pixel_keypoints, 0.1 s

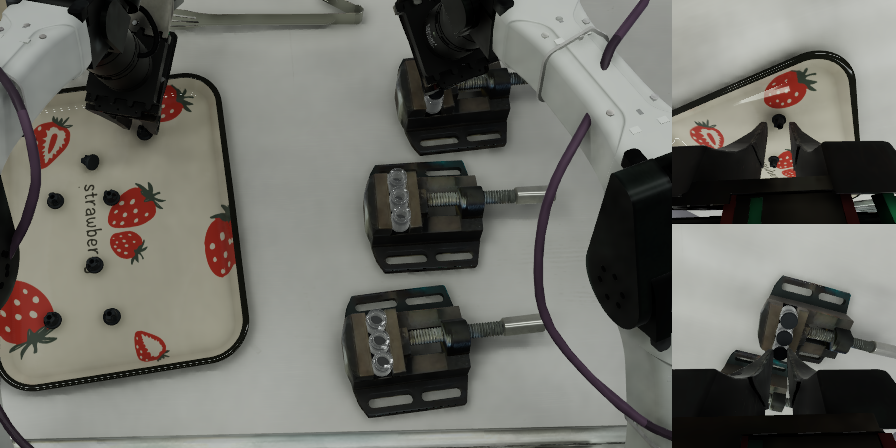R 110 -162 897, -17 -2 99, 93 -34 15, 17. L -226 -122 931, 4 11 99, 98 18 -6, 25. Camera 857, 2 -37 -93

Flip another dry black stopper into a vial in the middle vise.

R631282524592323523608315520 L275301500316346501299342499
